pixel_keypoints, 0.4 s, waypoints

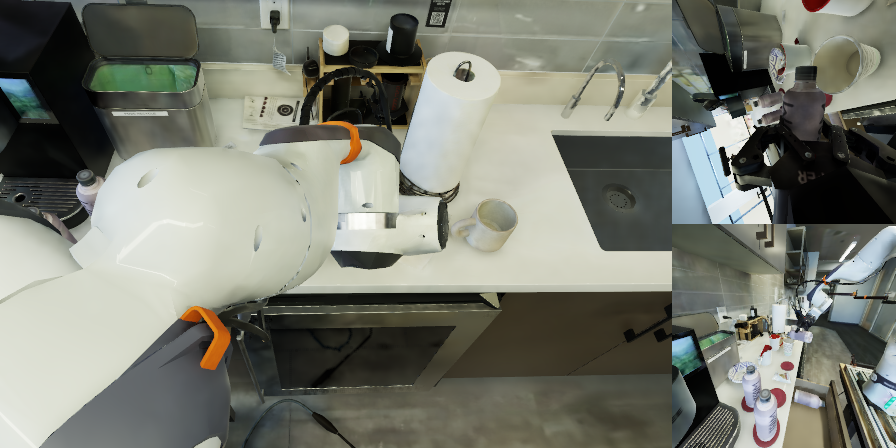R -134 5 798, -81 1 58, 37 78 51, 64. Camera 1047, 5 -56 -82

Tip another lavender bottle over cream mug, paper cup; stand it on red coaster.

R480505500421491510432519485
